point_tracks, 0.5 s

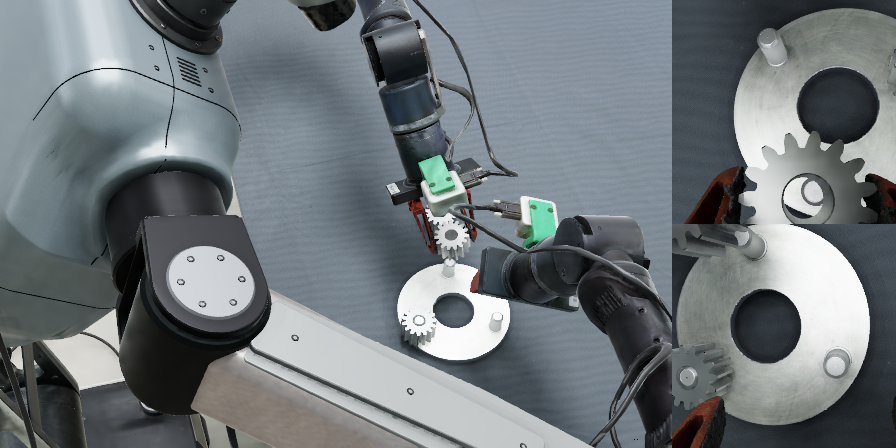R 188 79 1111, -21 24 95, 97 18 16, 57. L 138 16 1184, 31 90 30, -95 32 0, 42. Camera 1049, 0 -59 -81
0: (547.0, 274.1, 0.997)
1: (471.0, 288.9, 1.104)
2: (535.2, 300.6, 1.117)
10: (422.5, 144.5, 1.147)
11: (426.5, 245.8, 1.184)
12: (475.6, 228.9, 1.183)

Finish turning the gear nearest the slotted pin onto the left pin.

0: (531.7, 285.3, 0.995)
1: (464.0, 300.5, 1.107)
2: (531.1, 304.8, 1.116)
10: (427.1, 143.7, 1.158)
11: (443.3, 240.4, 1.191)
12: (458.5, 235.1, 1.194)
